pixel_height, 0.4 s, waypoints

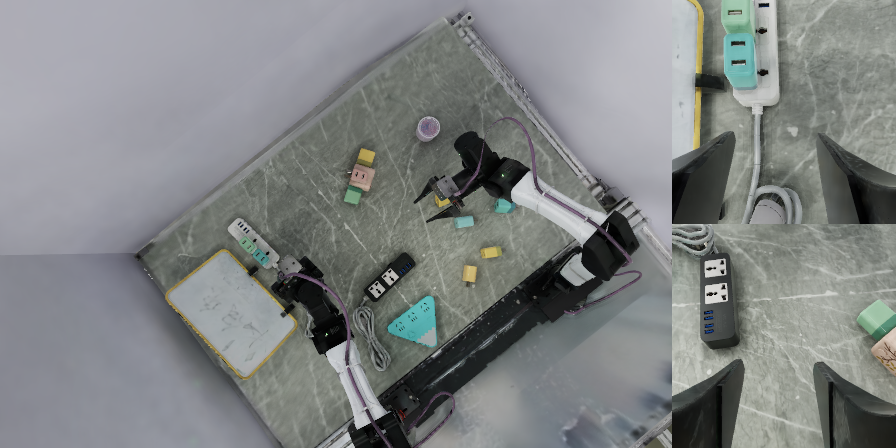R 218 1189 125, -79 29 -53, -56 1 83, 53. L -118 1237 -22, -59 52 61, 73 3 68, 61. Camera 1347, 0 100 8, 100 0 0

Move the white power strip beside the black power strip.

R424211155499500499499 L265257113514496509501
